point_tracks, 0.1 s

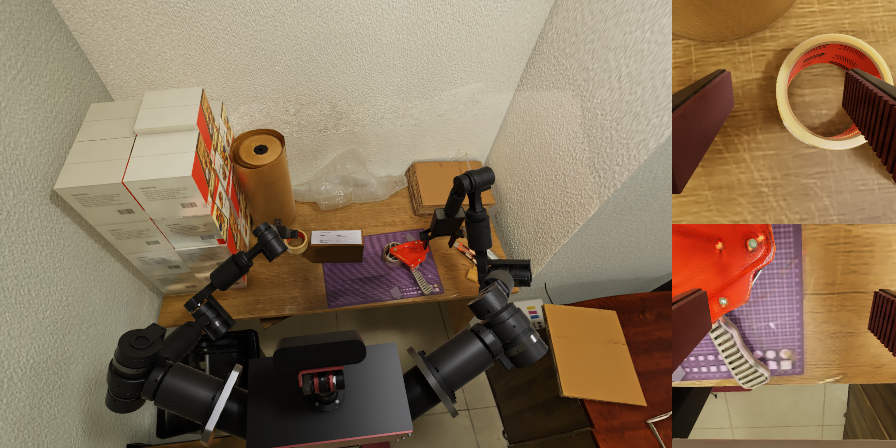R 379 86 1336, 4 56 83, 100 -8 1, 86. L -208 45 1424, 4 8 100, 100 -1 -4, 64. Camera 1292, -3 -56 -83
0: (443.8, 229.5, 1.236)
1: (423.0, 248.1, 1.335)
2: (450.9, 245.9, 1.336)
10: (277.9, 233.8, 1.305)
11: (294.6, 235.2, 1.422)
12: (273.7, 235.4, 1.426)

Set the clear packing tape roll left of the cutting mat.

0: (443.8, 229.5, 1.236)
1: (423.0, 248.1, 1.335)
2: (451.0, 245.9, 1.336)
10: (276.9, 232.4, 1.293)
11: (293.8, 234.0, 1.411)
12: (272.5, 234.0, 1.414)
